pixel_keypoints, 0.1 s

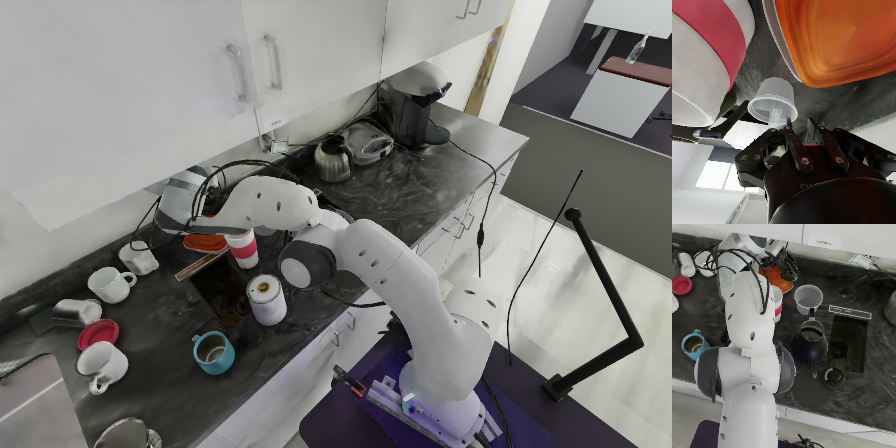R -333 -68 1076, 44 18 88, -81 -35 47, 33. Camera 862, 0 -68 -73

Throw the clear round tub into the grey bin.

R378458510409474512401468507
